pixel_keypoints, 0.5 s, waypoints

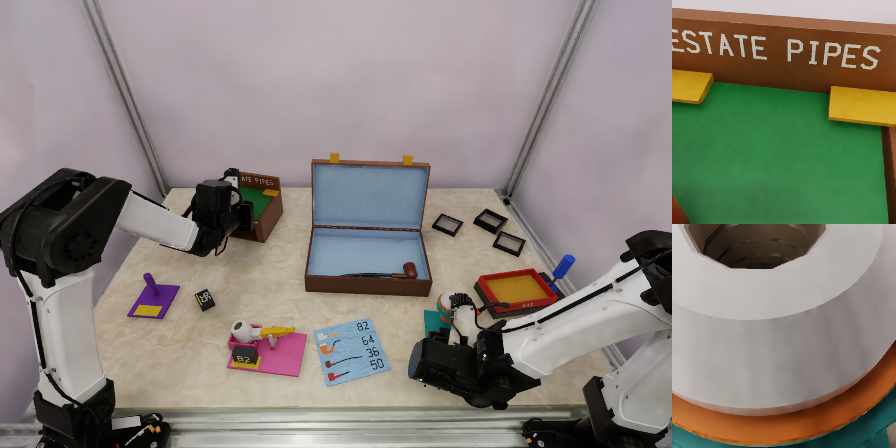R 234 238 678, 11 -4 99, 99 8 -11, 59. L -245 -42 860, 6 -30 95, 100 6 -4, 43. Camera 638, 1 -76 -65

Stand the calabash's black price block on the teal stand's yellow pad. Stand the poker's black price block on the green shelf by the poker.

R629712497592668498634676497 L394502507414482507406482505
